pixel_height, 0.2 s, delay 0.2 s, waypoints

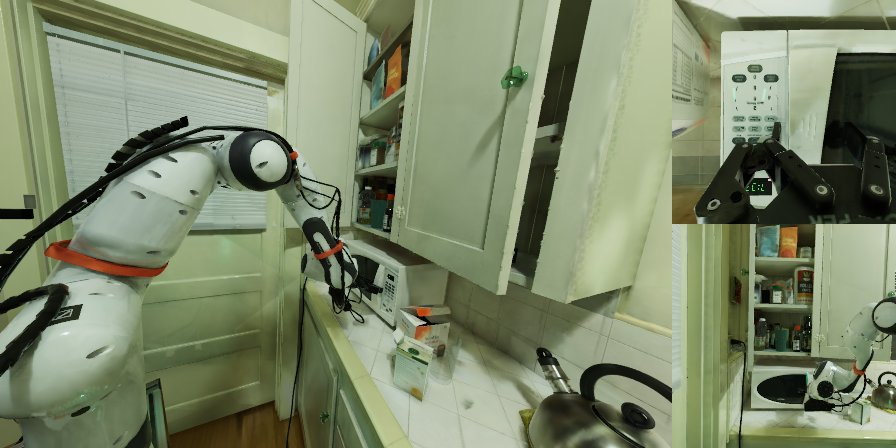R 193 354 775, 84 37 39, -42 0 91, 70. Camera 496, 1 13 99, 100 -7 0

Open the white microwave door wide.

R376286143501501500460
